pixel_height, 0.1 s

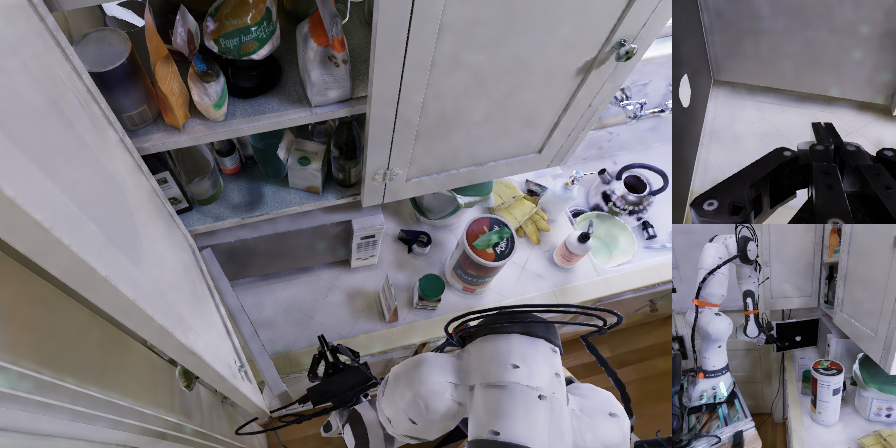R -32 1171 288, -38 33 86, 91 -1 41, 1. Camera 1314, 0 89 45, 100 0 0

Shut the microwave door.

R321357151502498503500
